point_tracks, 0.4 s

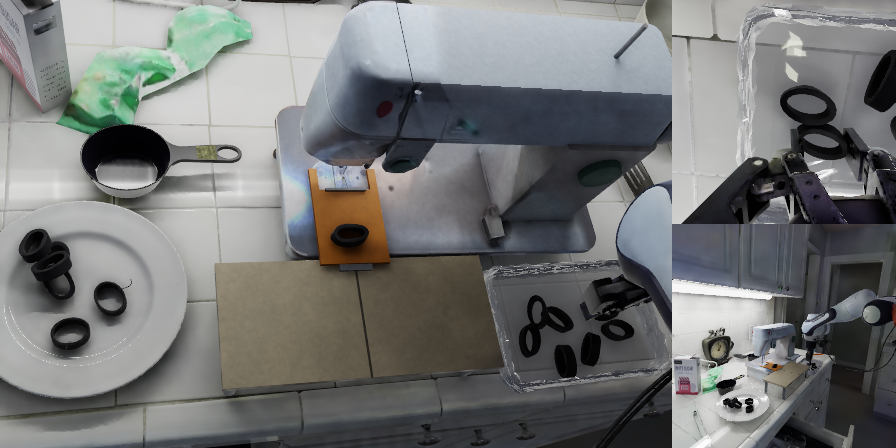R 329 102 841, -25 42 87, -94 11 -32, 36. Camera 709, 25 -43 -87
0: (668.4, 271.8, 0.736)
1: (621.1, 303.6, 0.850)
2: (584.3, 310.5, 0.832)

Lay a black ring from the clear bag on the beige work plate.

0: (703.5, 253.7, 0.690)
1: (636.4, 292.3, 0.797)
2: (622.6, 294.8, 0.791)
